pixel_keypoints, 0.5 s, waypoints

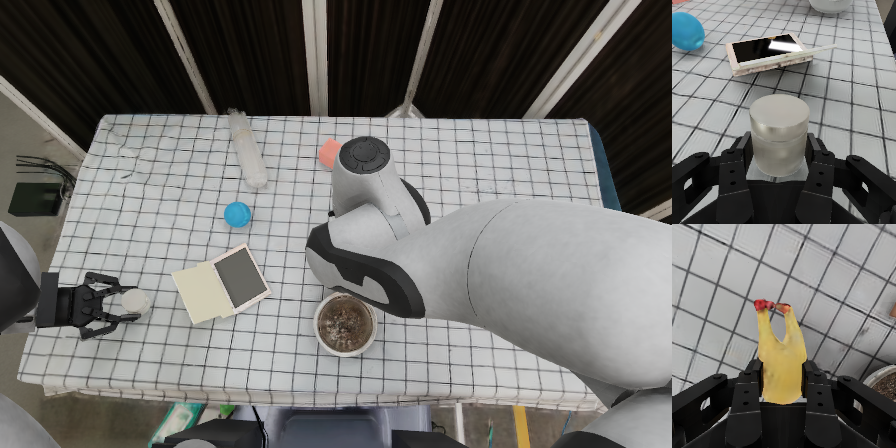R 37 32 789, 0 38 92, 34 87 -36, 29. L -436 170 773, 78 9 62, 18 91 -36, 45. Camera 830, 1 -38 -92

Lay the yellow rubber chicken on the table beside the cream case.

R434605404441617411445631424 L228623500297628509298611491
